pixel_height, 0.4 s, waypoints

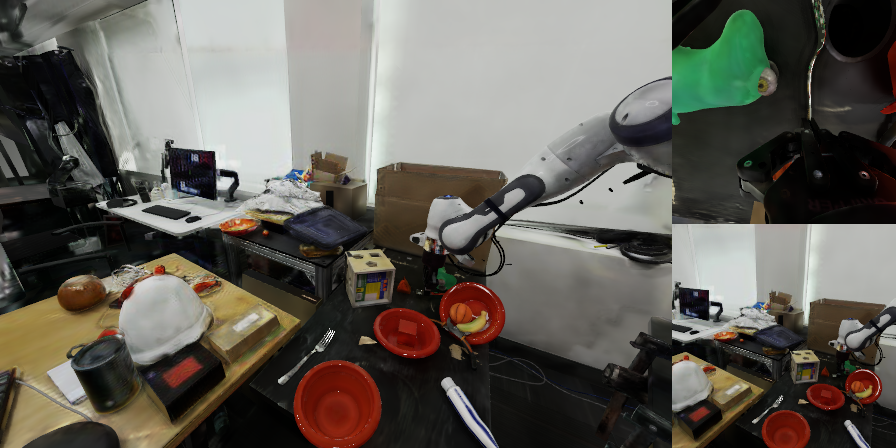R 326 536 723, -3 100 -1, -15 -2 -99, 4. Camera 565, 0 36 93, 100 -1 0

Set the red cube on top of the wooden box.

R426292025502500500522
